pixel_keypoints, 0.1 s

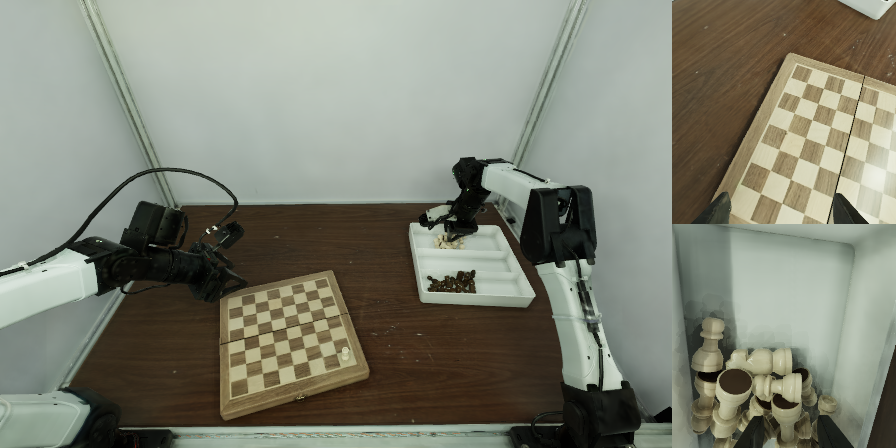R 334 30 933, -12 63 76, -1 -77 64, 35. L -209 106 657, 60 24 76, 61 48 -63, 60. Camera 656, -1 -78 -63

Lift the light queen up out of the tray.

R629476503614530499609505505 L343564500407592503393561497
